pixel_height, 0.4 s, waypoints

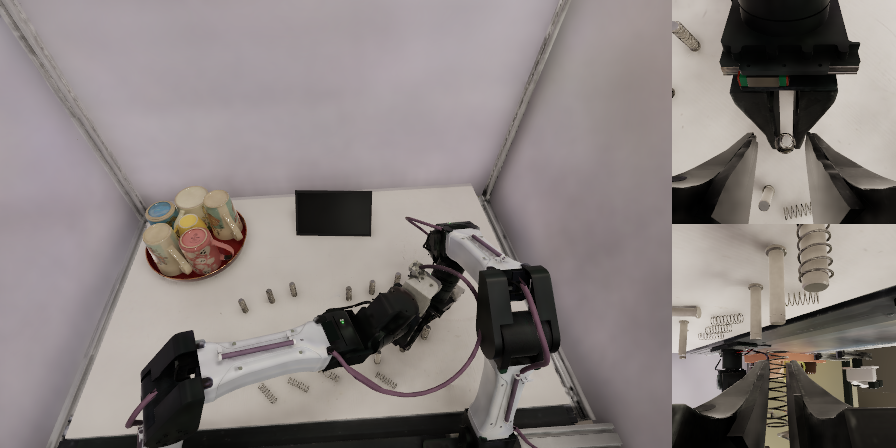R 145 766 352, -35 87 -36, 69 -2 -72, 14. L 134 707 346, 60 56 57, 69 0 -72, 36. Camera 859, -2 75 66, 100 3 0

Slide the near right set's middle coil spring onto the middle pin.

R410329093500500500486 L409323141500500501501
